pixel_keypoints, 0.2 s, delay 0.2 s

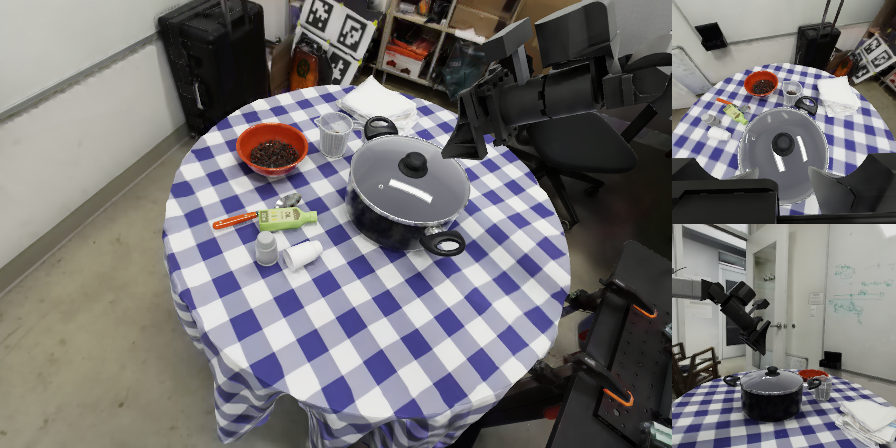R 209 -136 561, -63 -3 77, 65 -57 51, 74. Camera 579, 11 -59 -80

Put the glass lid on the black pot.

done
